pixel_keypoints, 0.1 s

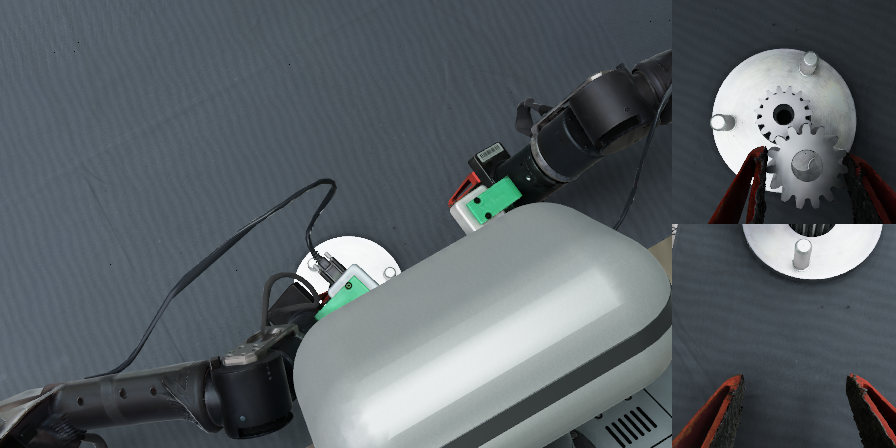R 163 -6 973, -46 45 76, -57 -81 13, 55. L 4 102 936, 33 -21 92, 72 68 -11, 42. Camera 1031, 0 -16 -99

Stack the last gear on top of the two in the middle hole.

R706416500659535500619452500 L467669499523636498494591496
